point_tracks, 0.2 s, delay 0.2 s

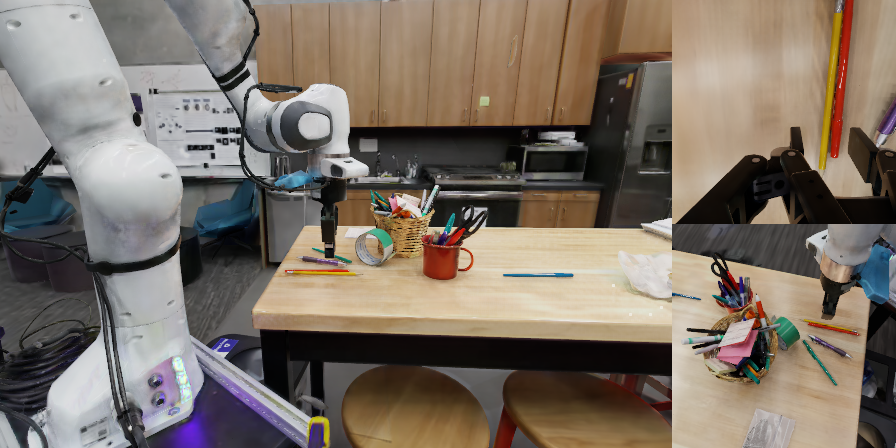R -13 59 765, 1 97 25, 5 -25 97, 40. Camera 323, -1 -96 -26
0: (329.5, 197.4, 0.736)
1: (329.1, 254.7, 0.737)
2: (330.9, 246.2, 0.794)

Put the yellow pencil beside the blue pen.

0: (321.5, 197.0, 0.745)
1: (321.7, 253.6, 0.748)
2: (324.5, 244.7, 0.805)
